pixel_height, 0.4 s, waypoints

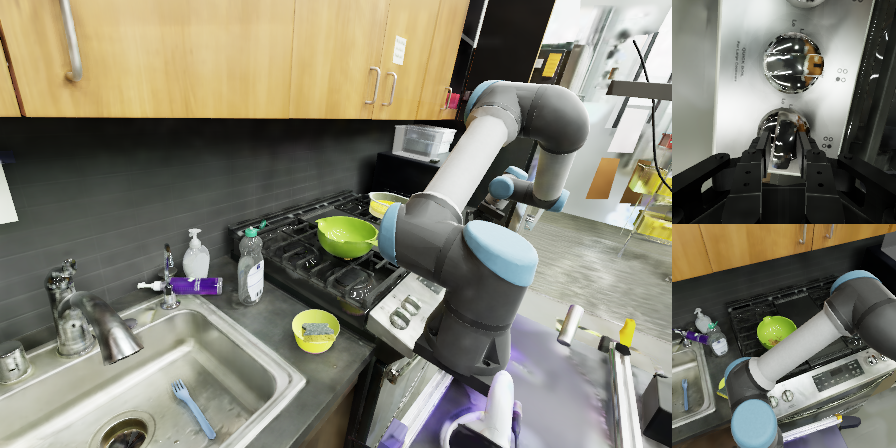R 613 473 1140, -24 95 18, -84 -30 45, 23. Camera 708, 5 40 92, 99 -12 0

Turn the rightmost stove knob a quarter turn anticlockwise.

R476227272500500500527
